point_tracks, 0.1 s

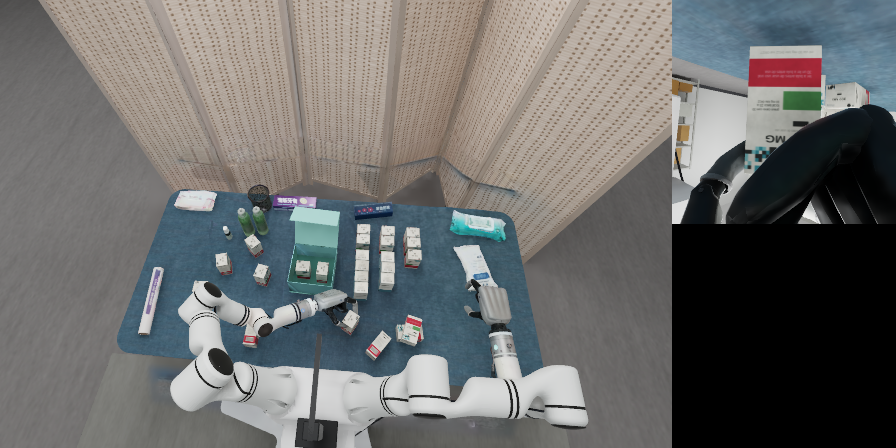R 402 226 1091, -55 2 83, 6 -100 7, 50, tips -22 92 128, -32 138 135, -30 88 80, -45 93 66, -61 88 57. L 48 328 1226, 68 73 6, 64 -63 44, 44, tips -5 87 131, 11 128 144, 18 90 83, 33 90 74, 51 91 69. Camera 1317, 0 -51 -86
0: (505.1, 304.6, 0.991)
1: (467.4, 309.7, 1.089)
2: (468.3, 286.4, 1.093)
3: (-0.022, 0.092, 0.128)
4: (-0.032, 0.138, 0.135)
5: (-0.030, 0.088, 0.080)
6: (-0.045, 0.093, 0.066)
7: (-0.061, 0.088, 0.057)
10: (326.2, 294.4, 1.219)
11: (355.8, 312.7, 1.240)
12: (344.0, 326.7, 1.212)
13: (-0.005, 0.087, 0.131)
14: (0.011, 0.128, 0.144)
15: (0.018, 0.090, 0.083)
16: (0.033, 0.090, 0.074)
17: (0.051, 0.091, 0.069)

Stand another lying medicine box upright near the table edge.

0: (505.1, 304.6, 0.991)
1: (467.3, 310.7, 1.088)
2: (468.3, 285.3, 1.093)
10: (326.6, 295.8, 1.227)
11: (354.7, 315.8, 1.243)
12: (346.0, 326.1, 1.224)
13: (-0.005, 0.086, 0.131)
